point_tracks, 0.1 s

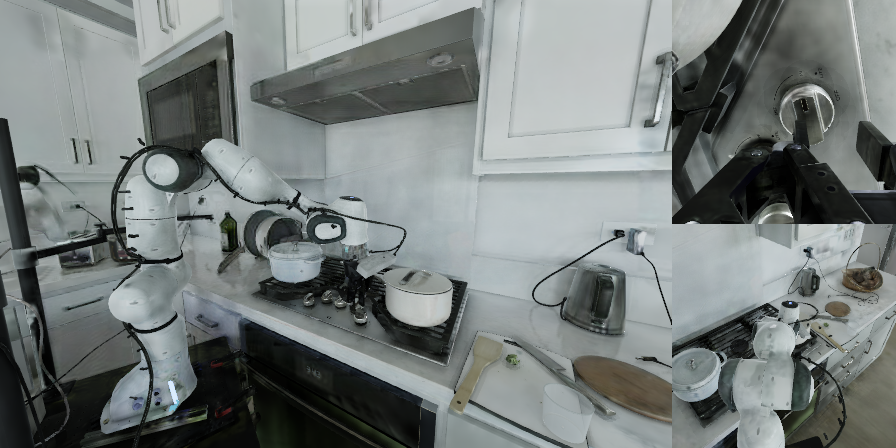R 68 259 797, 8 97 25, -74 22 -63, 36. Camera 459, -1 -99 -16
0: (354.8, 270.3, 0.767)
1: (363.0, 301.1, 0.814)
2: (351.0, 308.6, 0.779)

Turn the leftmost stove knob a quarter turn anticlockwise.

0: (329.7, 262.2, 0.804)
1: (340.9, 294.4, 0.836)
2: (324.8, 298.2, 0.820)
